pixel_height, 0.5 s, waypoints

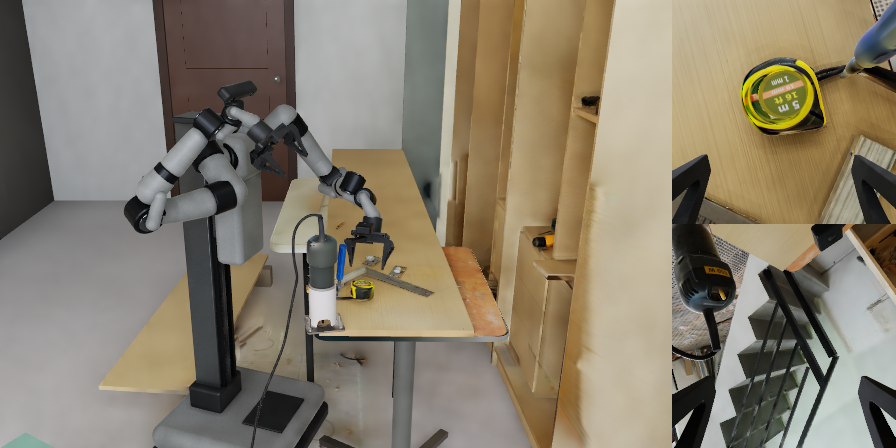R -109 399 1542, 73 64 -22, 57 -40 72, 89. L 88 716 1626, -13 87 -47, -96 1 28, 89. Camera 795, 0 34 94, 100 0 0

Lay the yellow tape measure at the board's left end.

R293163396500500500499 L362269081498498503501
